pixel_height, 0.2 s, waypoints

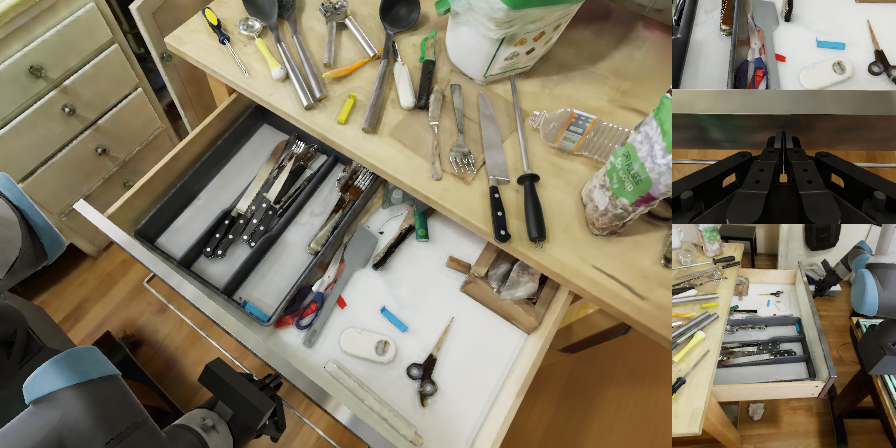R -98 687 78, 34 81 48, 81 1 -59, 1. Camera 833, 0 89 45, 100 0 0

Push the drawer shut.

R279375147502500498499
